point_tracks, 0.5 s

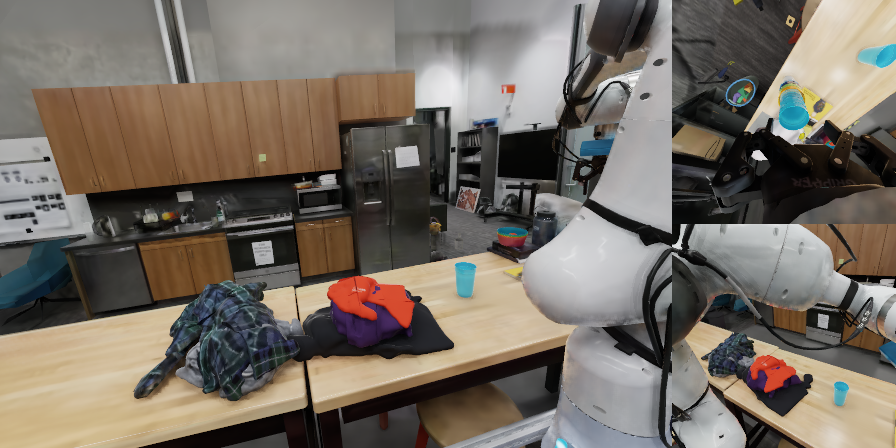R 755 -80 747, 25 89 38, -69 -12 72, 88. Camera 566, -9 -96 -26
0: (613.5, 152.3, 0.701)
1: (636.2, 195.9, 0.708)
2: (581.2, 194.4, 0.786)

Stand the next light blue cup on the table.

0: (609.6, 174.7, 0.711)
1: (631.9, 217.5, 0.718)
2: (577.9, 213.9, 0.796)
